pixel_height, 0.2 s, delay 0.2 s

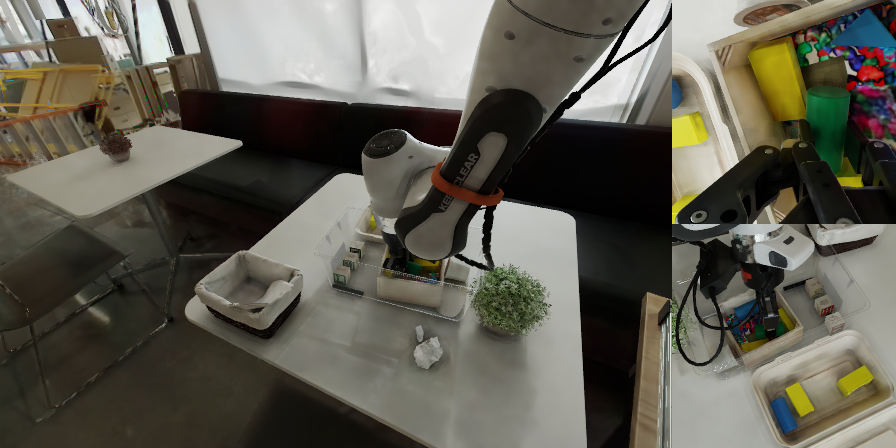R 125 506 562, 19 95 25, -54 32 -78, 28. Camera 542, -4 56 83, 100 7 0

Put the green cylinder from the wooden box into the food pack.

R406237112499510500472
